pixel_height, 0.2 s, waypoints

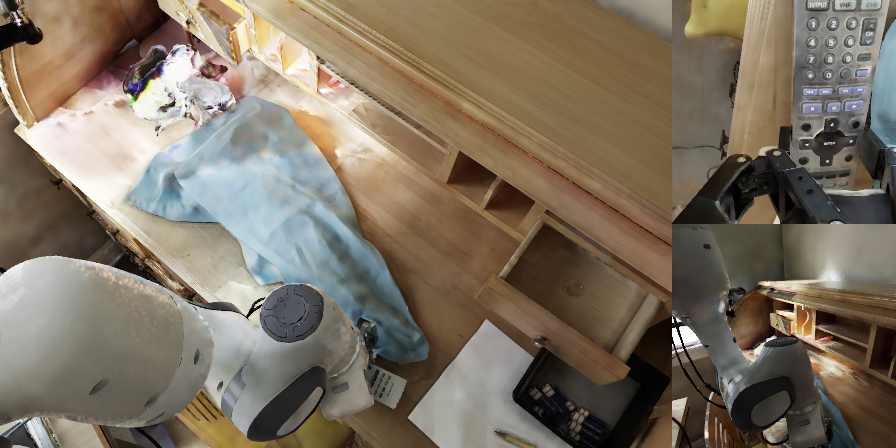R 39 932 166, 25 97 -2, 45 -10 89, 48. Camera 972, 0 91 42, 100 0 0

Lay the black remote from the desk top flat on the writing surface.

R360378024499501499460
